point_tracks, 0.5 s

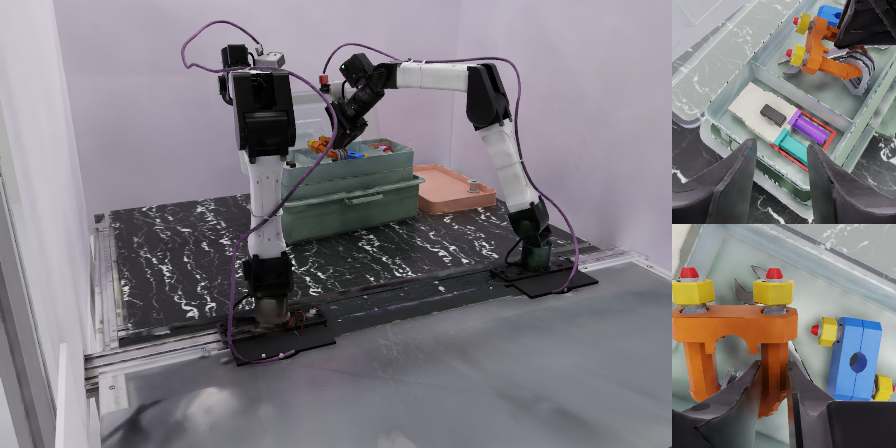R 6 -208 1523, -57 47 67, 60 -32 73, 17. L -137 -245 1377, 43 -3 90, 89 17 -42, 36. Camera 583, 0 -93 -37
0: (365.8, 117.5, 1.442)
1: (333.9, 146.3, 1.509)
2: (342.3, 143.2, 1.536)
10: (250.2, 113.7, 1.269)
11: (288.6, 122.2, 1.366)
12: (268.4, 119.9, 1.389)

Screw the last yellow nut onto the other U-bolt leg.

0: (359.3, 127.1, 1.461)
1: (331.5, 156.7, 1.532)
2: (336.0, 155.0, 1.547)
10: (250.2, 113.7, 1.269)
11: (288.6, 122.3, 1.366)
12: (268.5, 120.0, 1.389)
